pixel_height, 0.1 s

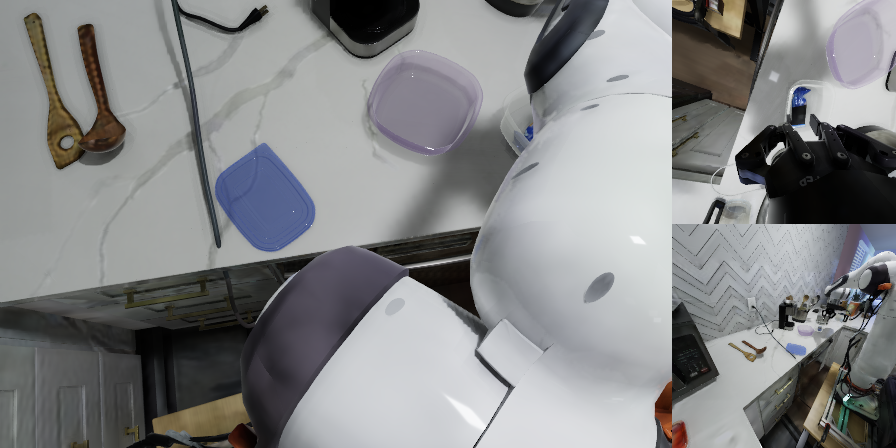R 345 632 339, -7 99 9, -56 -12 82, 37. Camera 763, 0 96 27, 100 0 0

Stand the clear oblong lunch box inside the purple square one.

R588127093499508499499
